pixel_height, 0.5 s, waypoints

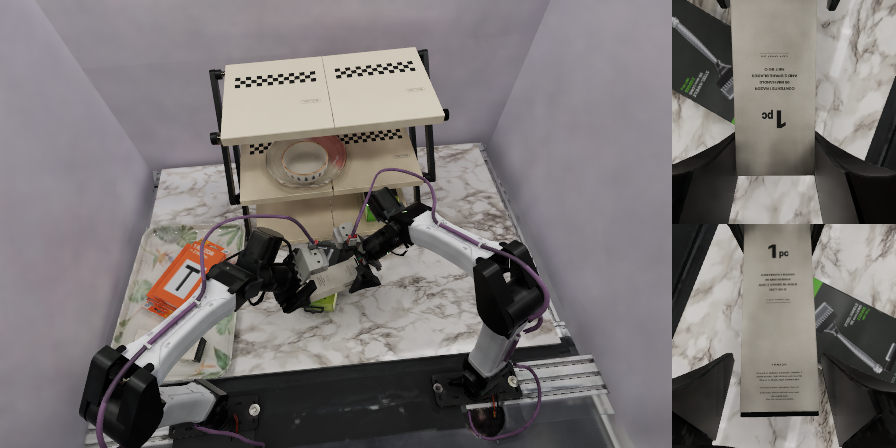R 6 832 406, -80 50 -32, -37 2 93, 75. L -96 835 365, 64 72 25, 38 -1 -92, 56. Camera 962, -2 83 55, 100 2 0

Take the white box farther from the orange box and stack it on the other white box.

R359265160500500499501 L299292129501501499493
